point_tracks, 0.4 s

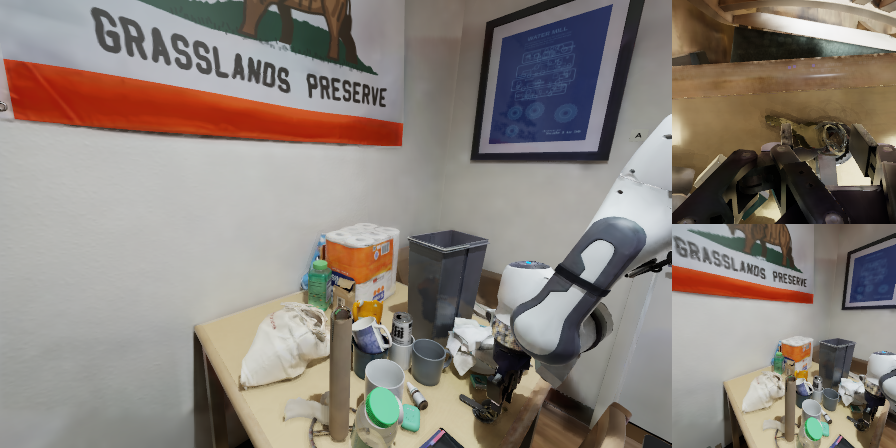R 388 417 631, -2 97 22, -81 11 -57, 46. Camera 589, 2 -97 -23
0: (510.0, 357.8, 0.604)
1: (507.9, 395.3, 0.650)
2: (494.9, 409.2, 0.612)

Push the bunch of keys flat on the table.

0: (510.6, 332.4, 0.596)
1: (512.0, 368.4, 0.653)
2: (491.1, 389.3, 0.591)
